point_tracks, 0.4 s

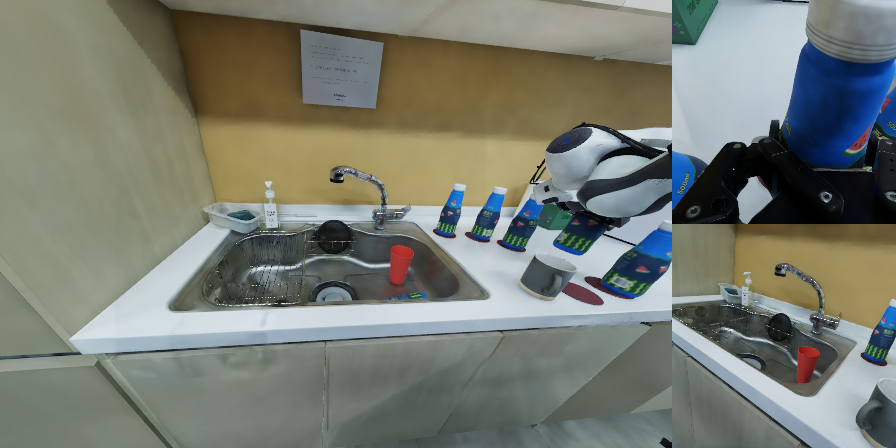R 778 -6 568, 74 53 42, 18 44 -88, 66. Camera 379, 5 -90 -43
0: (586.2, 199.0, 0.518)
1: (574.9, 216.5, 0.606)
2: (614.6, 228.7, 0.531)

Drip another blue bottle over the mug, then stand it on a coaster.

0: (571.5, 217.0, 0.561)
1: (570.7, 226.7, 0.637)
2: (590.6, 232.9, 0.597)
